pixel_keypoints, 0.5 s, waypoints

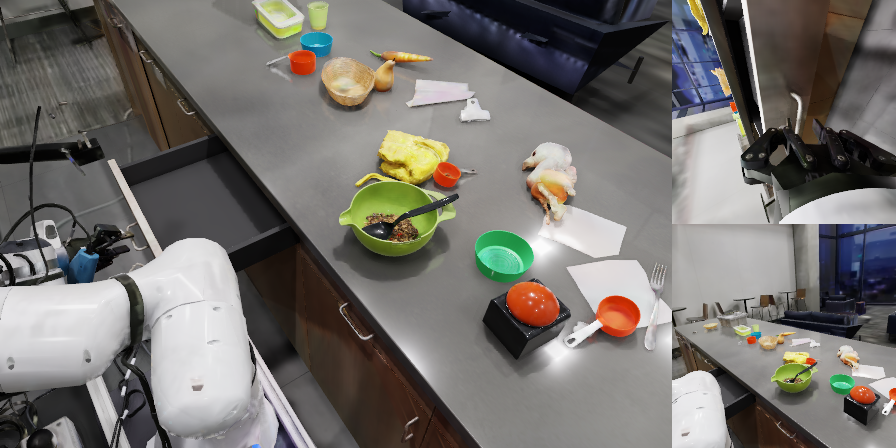R -529 45 1183, 52 -19 83, -42 79 44, 44. Camera 787, 0 -69 -72

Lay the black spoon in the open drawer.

R231540463284510464276542468
